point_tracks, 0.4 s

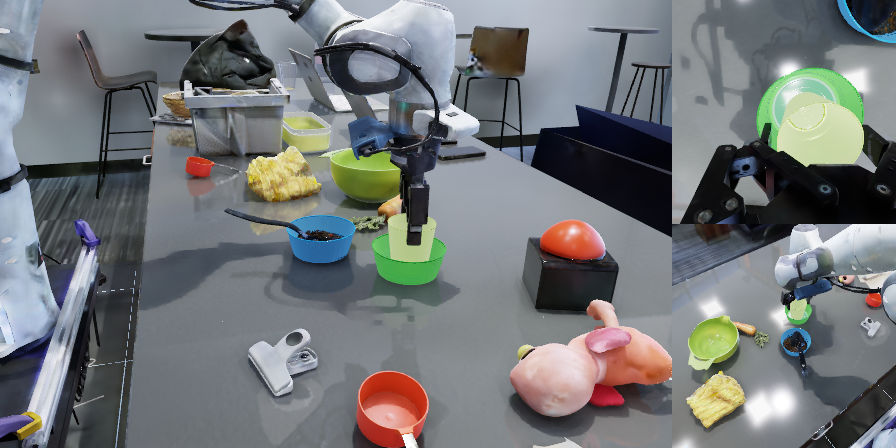R 118 15 933, -2 92 39, 0 -39 92, 84. Camera 435, 1 -93 -38
0: (415.1, 161.1, 0.887)
1: (413.6, 247.4, 0.886)
2: (406.2, 221.2, 0.981)

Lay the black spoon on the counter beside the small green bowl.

0: (394.5, 118.0, 0.875)
1: (387.5, 205.1, 0.873)
2: (387.0, 183.0, 0.970)
